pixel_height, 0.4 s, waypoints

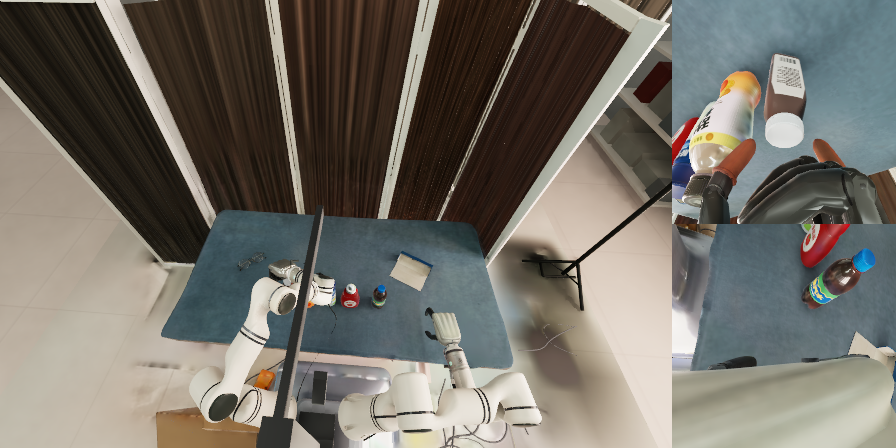R 346 1098 396, -47 80 37, 3 -40 91, 53, tips -4 96 122, -14 138 139, -22 88 97, -31 92 71, -55 89 70. L -196 1085 576, 23 94 26, -74 0 67, 53, tips 25 85 127, 43 134 145, 43 80 90, 57 86 78, 70 89 63. Camera 1264, 0 78 62, 100 0 0

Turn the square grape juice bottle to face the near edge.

R427324165500500500505t500500500i500500500 L288281159500501500507t500500500i500500500
